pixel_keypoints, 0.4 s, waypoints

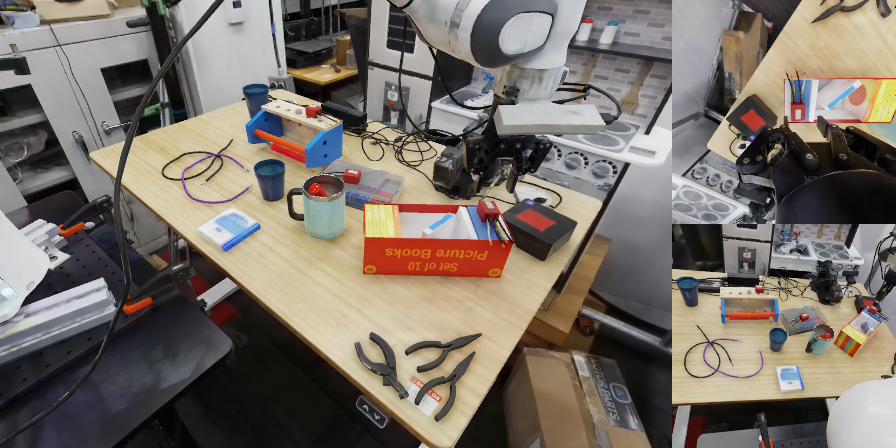R 282 -66 670, 1 78 63, -100 -1 4, 54. Camera 533, -1 -78 -63

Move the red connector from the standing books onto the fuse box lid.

R668389545670475541633475540
